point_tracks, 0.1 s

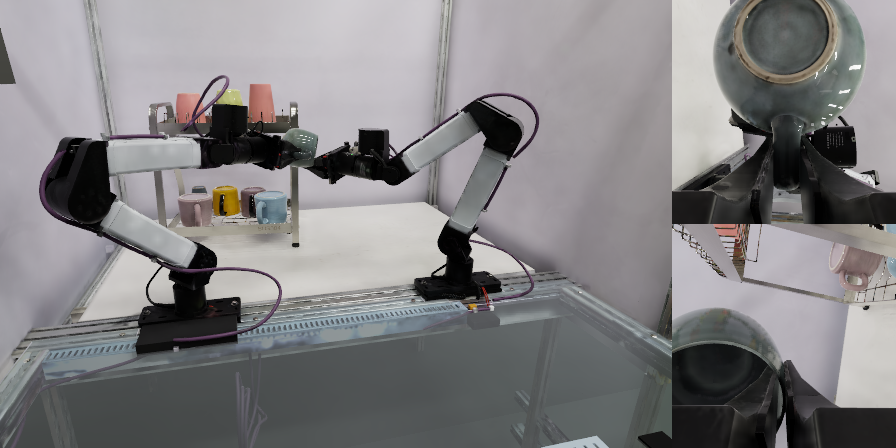R -75 -160 1103, -79 -22 57, 11 87 48, 5. L -103 -174 1019, 50 -18 85, 23 -92 -33, 15. Camera 469, 0 -95 -31
0: (343.8, 169.9, 1.034)
1: (306.8, 158.8, 1.097)
2: (308.1, 167.6, 1.109)
10: (261.8, 154.7, 0.917)
11: (295.3, 145.7, 1.013)
12: (292.5, 159.7, 1.024)

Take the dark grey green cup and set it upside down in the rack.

0: (342.7, 176.0, 1.035)
1: (303.6, 163.7, 1.092)
2: (307.2, 180.5, 1.114)
10: (261.7, 147.9, 0.911)
11: (295.9, 138.0, 1.004)
12: (294.9, 146.1, 1.012)
